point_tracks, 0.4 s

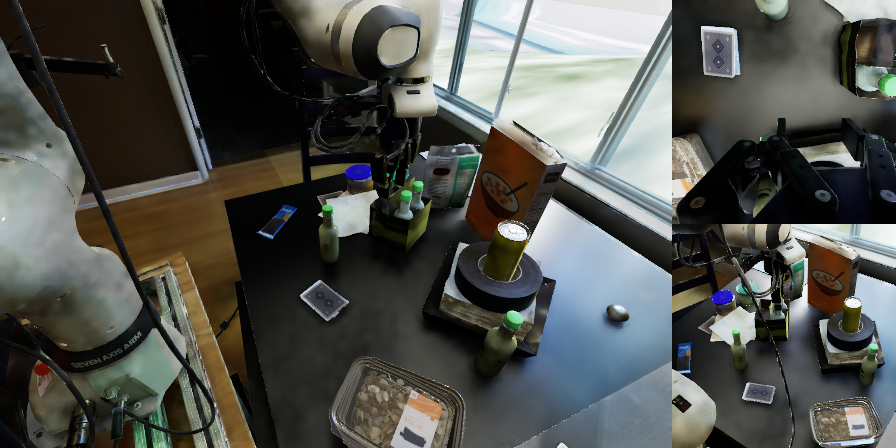R 113 -75 661, 0 78 62, 64 -48 60, 53. Camera 627, -2 -76 -65
0: (399.0, 129.0, 0.586)
1: (382.1, 194.3, 0.639)
2: (401.6, 179.2, 0.683)

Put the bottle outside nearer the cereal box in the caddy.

0: (356.5, 127.2, 0.616)
1: (345.1, 188.3, 0.675)
2: (364.7, 174.8, 0.713)
